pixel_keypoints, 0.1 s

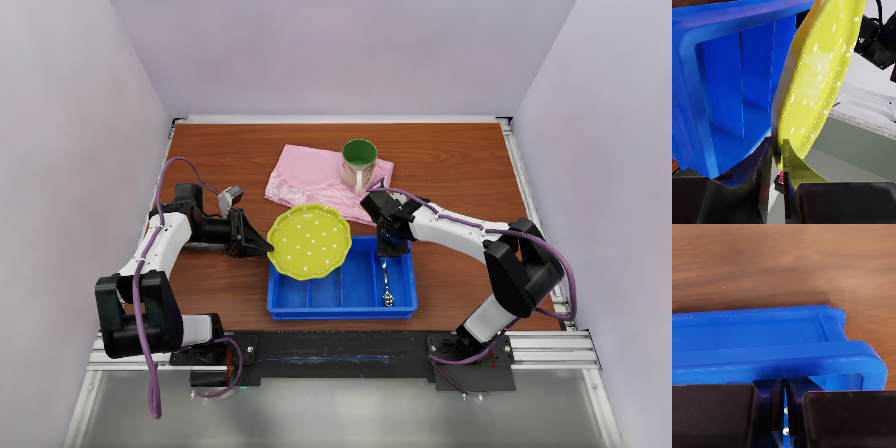R 135 78 995, 1 20 98, 100 1 -1, 0. L -158 54 882, 87 8 48, 44 -55 -71, 8. Camera 947, 0 -51 -86

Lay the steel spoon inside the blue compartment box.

R560529469544539473562539473 L379531500433531503431538497
